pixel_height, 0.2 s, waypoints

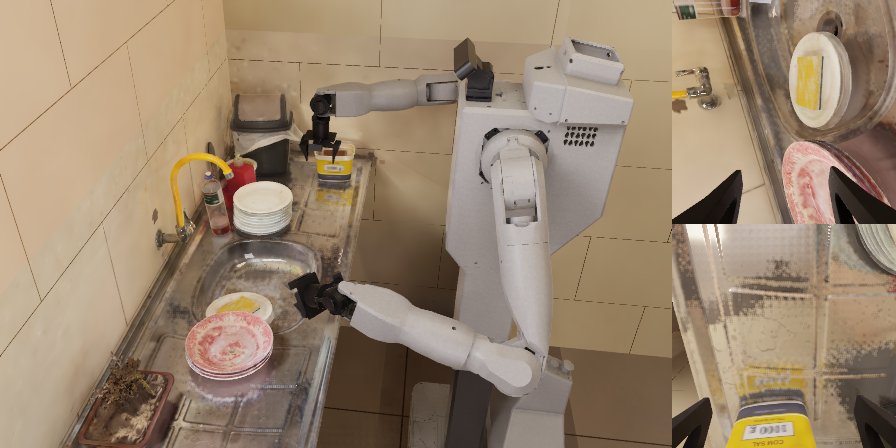R -54 1129 2049, -2 100 -2, -99 -2 17, 88. L -111 1149 1352, -58 50 64, 34 86 -37, 54. Base. Head 0 44. Camera 1315, 0 56 83, 100 0 0

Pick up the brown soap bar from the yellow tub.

R323156183503497498501 L294295166500500500502 B500500500 E500502
